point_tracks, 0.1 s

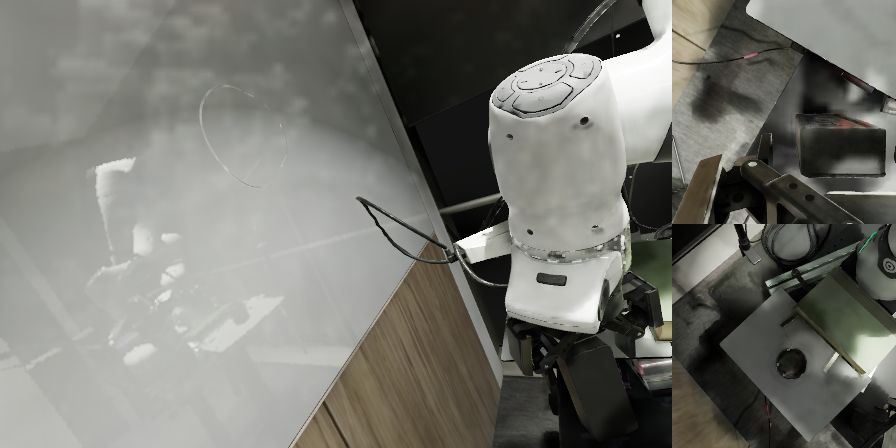R 297 168 388, 43 79 44, 90 -41 -13, 87. Camera 445, -43 -88 -18
0: (575.2, 295.1, 0.335)
1: (541.3, 381.0, 0.395)
2: (631.8, 348.6, 0.381)

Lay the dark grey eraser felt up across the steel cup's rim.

0: (575.5, 295.2, 0.335)
1: (557.5, 375.2, 0.392)
2: (614.6, 354.8, 0.384)
